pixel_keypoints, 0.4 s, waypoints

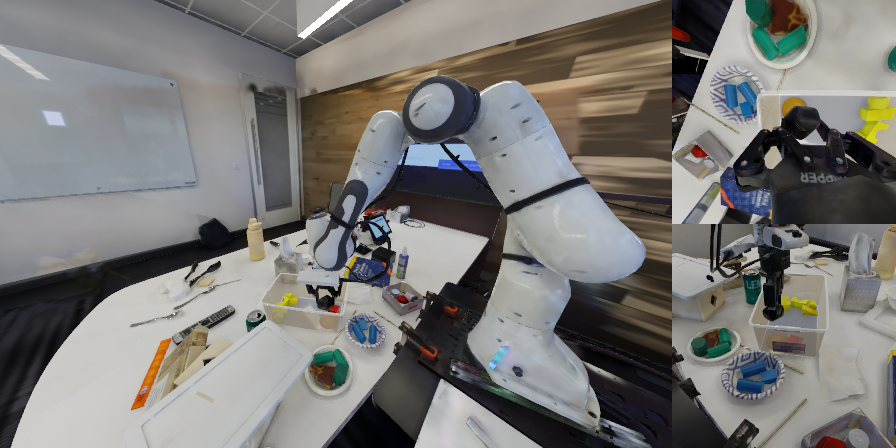R -39 295 745, 6 94 33, -98 -1 19, 59. Camera 649, 3 -94 -34

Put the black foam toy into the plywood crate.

R488571491497611497487610486
